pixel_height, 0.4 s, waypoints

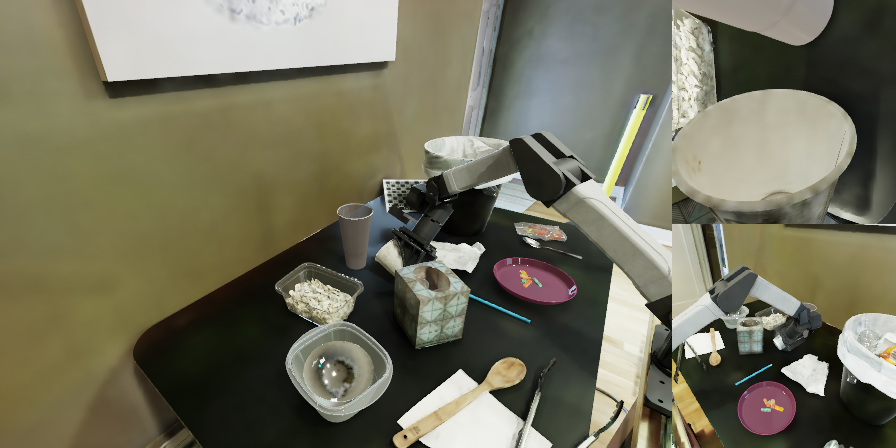R 184 503 675, -58 77 -28, 51 61 61, 67. Camera 546, -1 46 89, 100 3 0

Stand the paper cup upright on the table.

R406267069520466537498
